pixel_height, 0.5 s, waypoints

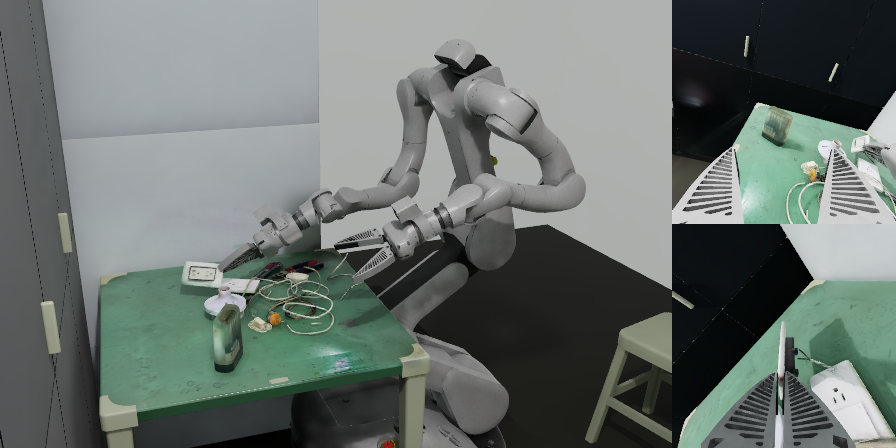R -315 780 1780, -85 48 -22, 16 63 76, 7. L 26 655 1531, -90 37 -22, -33 -26 91, 119. Camera 877, 0 34 94, 100 0 0

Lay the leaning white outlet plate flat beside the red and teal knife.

R254243103443527501493 L281311122480541489500
